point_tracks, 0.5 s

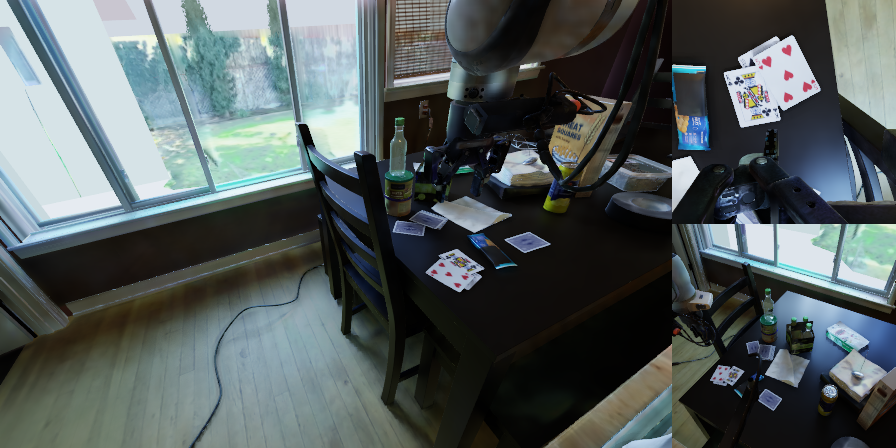R 226 -54 502, 7 81 58, -98 17 -12, 68. Camera 462, -8 -84 -54
0: (471.6, 129.7, 0.433)
1: (479.3, 191.5, 0.507)
2: (435.5, 198.9, 0.497)

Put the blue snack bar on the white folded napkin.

0: (502.6, 168.3, 0.550)
1: (507.1, 215.6, 0.618)
2: (470.9, 221.2, 0.610)
